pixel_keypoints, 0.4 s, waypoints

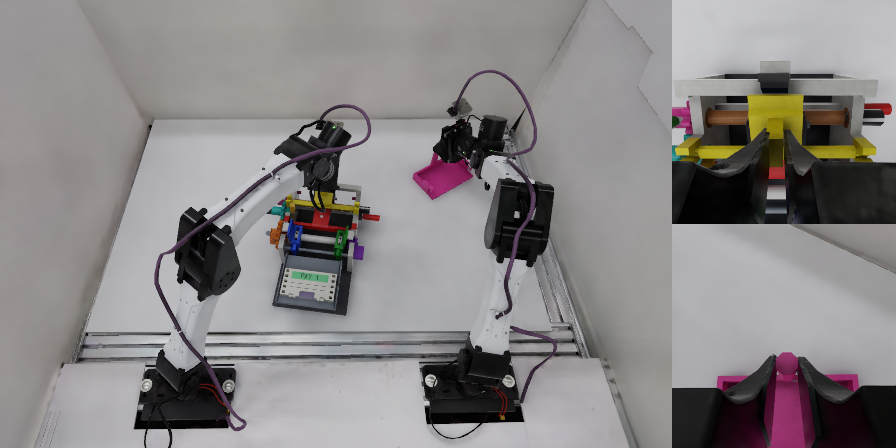R 289 -218 1135, -49 -44 75, 85 -45 28, 16. L -28 -93 987, 8 -7 99, 99 11 -7, 12. Camera 946, 0 -53 -85

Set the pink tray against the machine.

R634404500600386502605382498 L482448530491455527481453526
